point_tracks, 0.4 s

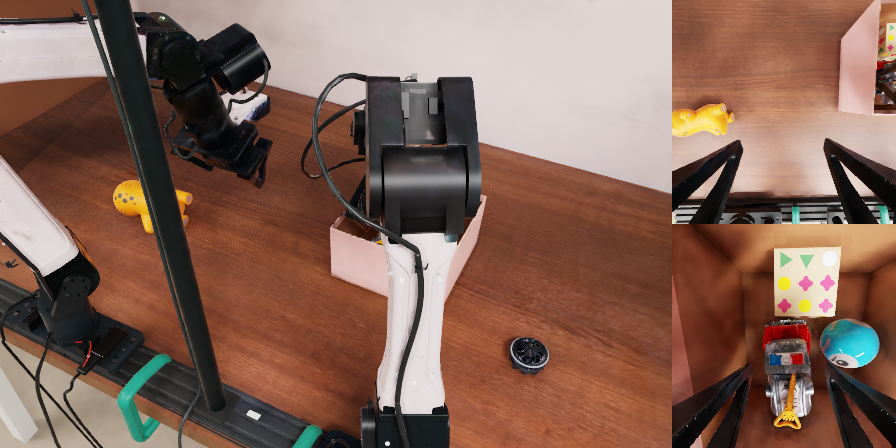R 86 13 960, 10 55 83, 90 30 -32, 74. L -150 -77 908, 16 49 85, 89 31 -34, 85. Camera 717, 0 -75 -66
0: (388.9, 185.9, 0.860)
1: (364.0, 223.3, 0.975)
2: (419.8, 241.9, 0.945)
10: (206.7, 120.0, 0.805)
11: (264.4, 182.1, 0.890)
12: (205.5, 162.3, 0.926)

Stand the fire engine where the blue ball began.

0: (386.4, 192.5, 0.871)
1: (362.3, 232.2, 0.983)
2: (418.0, 249.0, 0.952)
10: (206.7, 119.9, 0.805)
11: (264.4, 182.1, 0.890)
12: (205.5, 162.3, 0.926)
